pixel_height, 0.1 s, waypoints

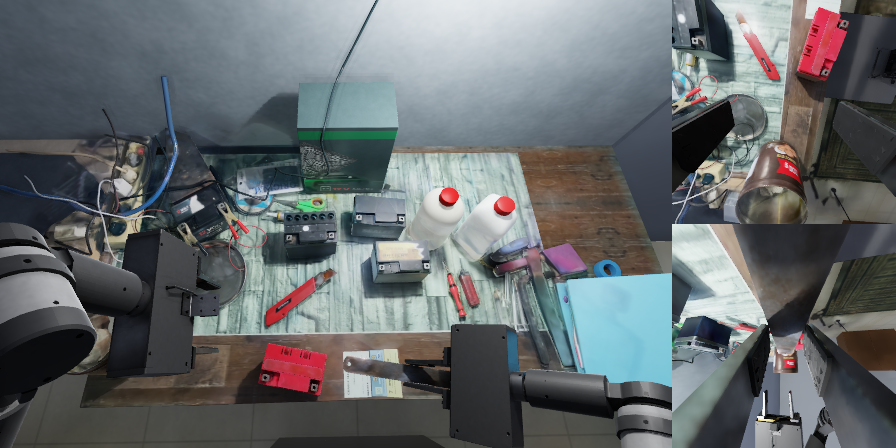R 139 636 8, -71 70 10, -15 0 -99, 27. L -185 536 85, 18 98 3, 10 1 -100, 86. Camera 773, 1 91 41, 100 -1 0

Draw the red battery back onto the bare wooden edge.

R356373137500500500473 L210318236
